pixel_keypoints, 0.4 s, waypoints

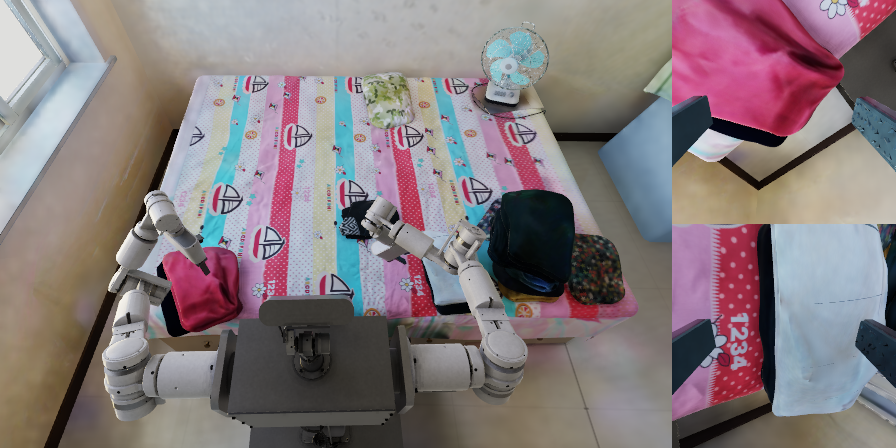R 296 117 1365, 61 35 71, 77 -46 -43, 94. L -464 130 1219, 4 61 79, 76 50 -42, 94. Camera 1331, -1 -56 -83

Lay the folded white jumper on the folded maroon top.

R565533505567559505595539500 L349527500372572500352545500
